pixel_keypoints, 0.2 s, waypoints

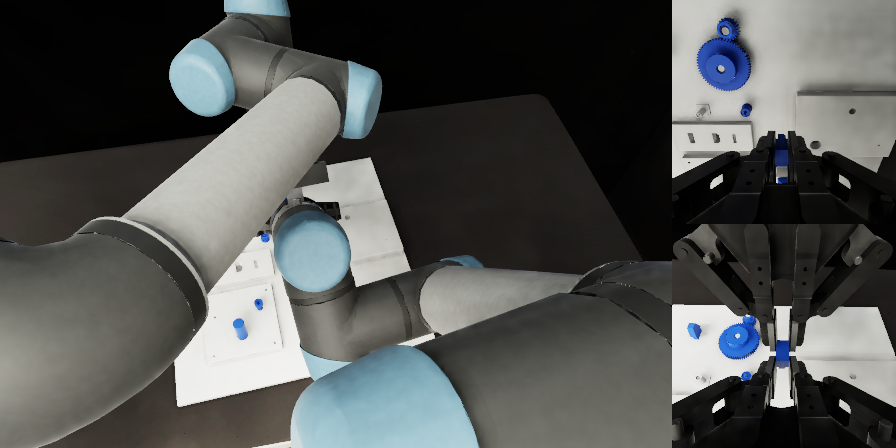R -67 -19 809, -16 -17 97, 97 -20 12, 11. L -76 -54 825, 7 76 65, 97 -19 12, 11. Camera 756, -1 -57 -82

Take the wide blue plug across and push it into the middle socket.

R463502500443486499470478501 L440348500458447499445450501
